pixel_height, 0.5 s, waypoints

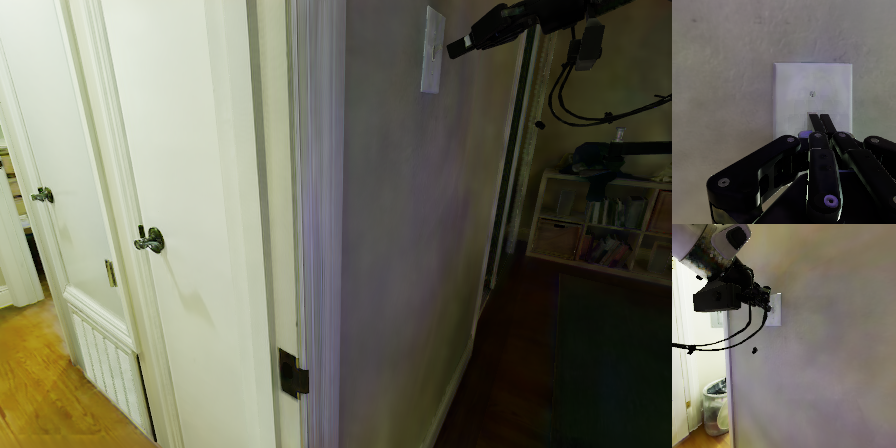R 197 -101 604, -78 37 51, -55 1 -84, 0. Camera 236, 0 32 95, 100 -1 0

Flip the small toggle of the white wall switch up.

R476045342500500501543
